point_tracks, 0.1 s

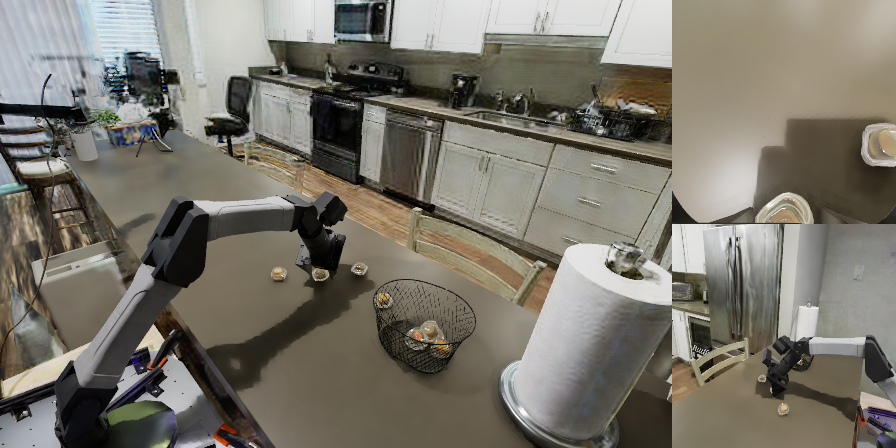R -40 132 919, 15 44 88, 96 16 -24, 58. Camera 578, 3 -88 -48
0: (311.5, 257.7, 0.813)
1: (307.2, 271.2, 0.929)
2: (335.1, 276.8, 0.910)

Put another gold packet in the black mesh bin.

0: (311.5, 257.7, 0.813)
1: (311.3, 272.0, 0.926)
2: (330.9, 276.0, 0.913)
